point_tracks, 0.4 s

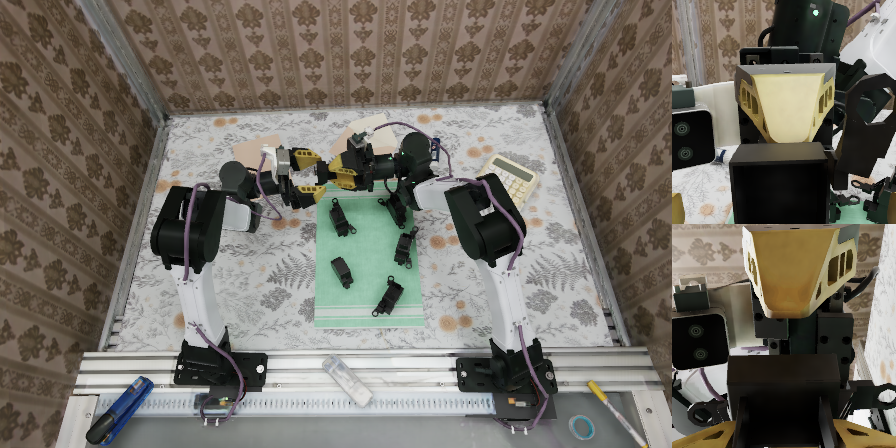R -4 -116 934, -99 12 -7, 0 51 86, 31. L -39 -112 935, 98 -18 -6, 13 87 -48, 77. Camera 943, -5 -48 -88
0: (386.4, 166.7, 0.943)
1: (334.1, 165.3, 0.912)
2: (334.1, 179.3, 0.957)
10: (266.7, 183.9, 0.943)
11: (320.8, 192.0, 0.912)
12: (316.3, 157.2, 0.959)

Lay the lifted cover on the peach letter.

0: (386.4, 166.7, 0.943)
1: (334.1, 169.7, 0.926)
2: (334.1, 175.2, 0.943)
10: (267.9, 183.4, 0.944)
11: (322.1, 190.9, 0.913)
12: (317.0, 156.1, 0.960)
